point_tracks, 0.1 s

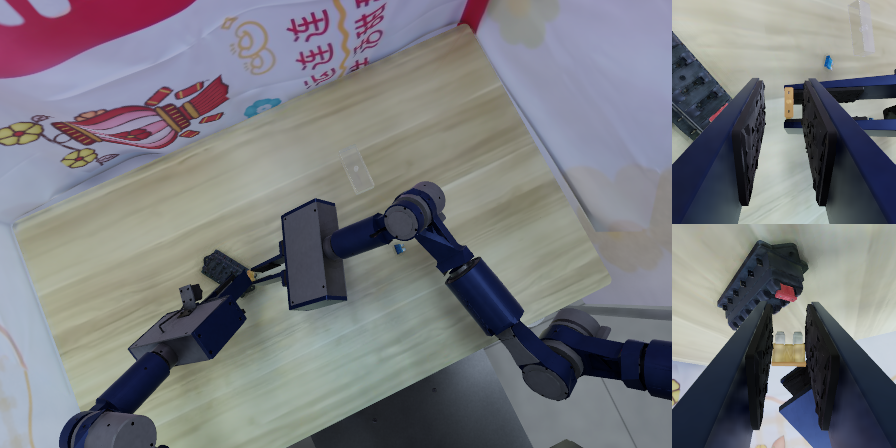R -128 89 777, -71 31 63, 12 94 -32, 16. L -163 97 748, 38 -46 80, 79 -28 -54, 18. Camera 868, 1 -16 -99
0: (308.4, 257.4, 0.701)
1: (261.0, 265.4, 0.783)
2: (262.4, 285.7, 0.772)
10: (191.4, 329.5, 0.652)
11: (245.6, 280.3, 0.738)
12: (230.0, 285.1, 0.759)

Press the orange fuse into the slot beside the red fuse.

0: (306.1, 258.4, 0.704)
1: (259.0, 267.2, 0.785)
2: (260.1, 285.3, 0.775)
10: (191.4, 329.5, 0.652)
11: (245.5, 280.3, 0.738)
12: (230.1, 285.1, 0.759)
